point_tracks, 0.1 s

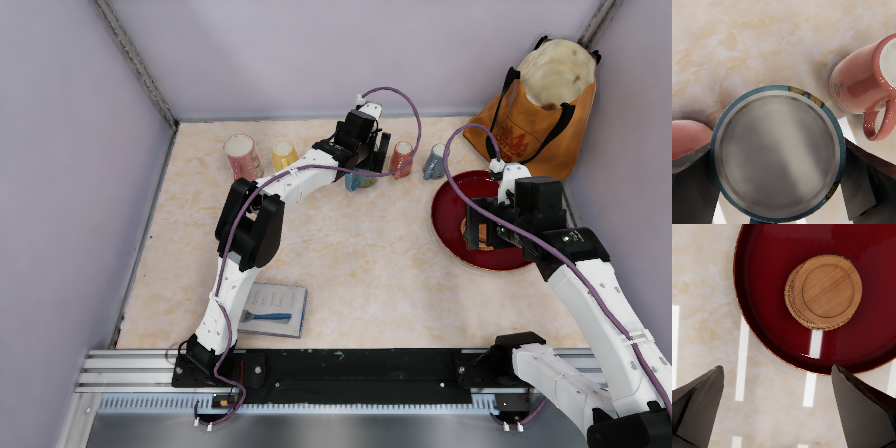R 320 13 769, -4 -23 97, 99 -10 2, 87. L 74 -184 974, 31 -36 88, 93 29 -21, 84. Camera 855, -4 -49 -87
0: (517.1, 246.7, 0.652)
1: (462.3, 232.5, 0.767)
2: (511.9, 227.4, 0.770)
10: (351.5, 164.8, 0.869)
11: (382.3, 160.2, 0.963)
12: (345.6, 150.5, 0.985)

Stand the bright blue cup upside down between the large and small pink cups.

0: (514.4, 255.9, 0.664)
1: (460.1, 246.7, 0.781)
2: (508.7, 240.0, 0.784)
10: (351.0, 163.4, 0.881)
11: (372.6, 153.2, 0.979)
12: (349.9, 148.5, 0.990)
